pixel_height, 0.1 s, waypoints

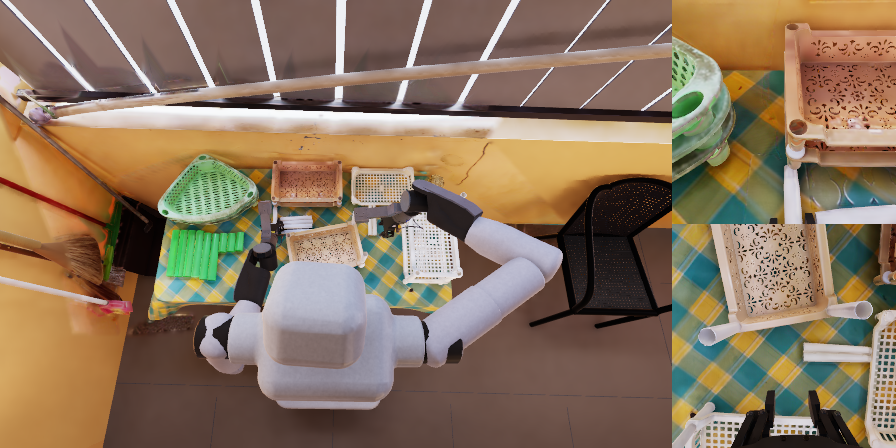R 174 1120 348, -21 98 -1, -2 0 100, 31. L -227 1293 431, -3 71 71, 100 0 4, 26. Camera 1309, 1 95 31, 100 -1 0

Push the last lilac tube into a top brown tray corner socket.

R382229189501499500501 L274221016501500499474
